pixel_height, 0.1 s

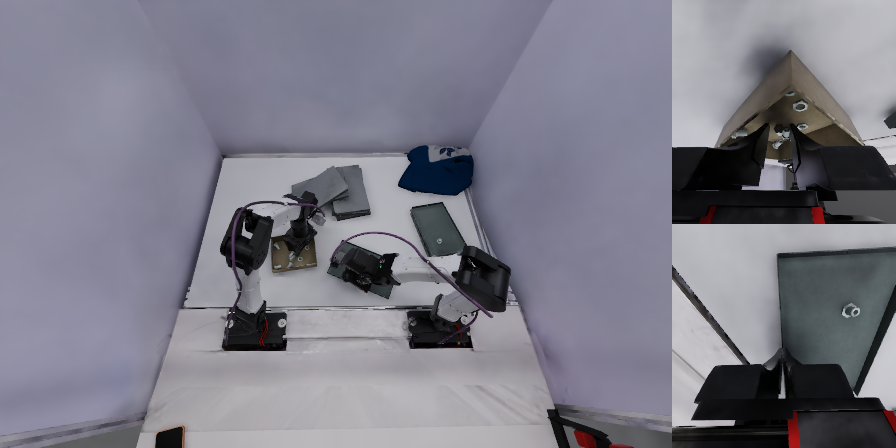R 74 946 298, -40 90 18, 41 0 91, 2. L -157 951 433, -4 100 -6, 80 0 -60, 34. Camera 969, 0 87 50, 100 0 0

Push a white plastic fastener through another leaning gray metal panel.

R357282043500500500498 L295250019500500500499
